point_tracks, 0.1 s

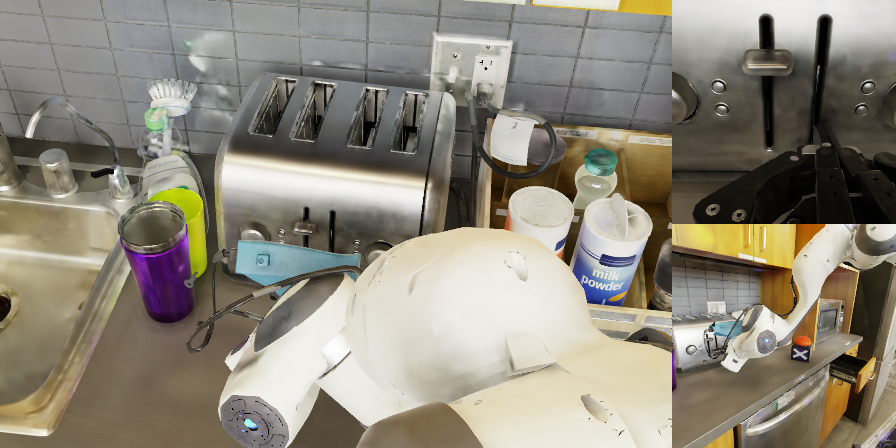R -6 62 1013, 20 -35 92, 98 14 -16, 0. Camera 818, 0 -73 -69
0: (310.8, 312.9, 0.903)
1: (324.2, 270.0, 1.015)
2: (339.2, 272.4, 1.012)

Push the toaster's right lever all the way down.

0: (305.3, 317.3, 0.878)
1: (323.3, 276.0, 0.991)
2: (338.5, 279.0, 0.987)
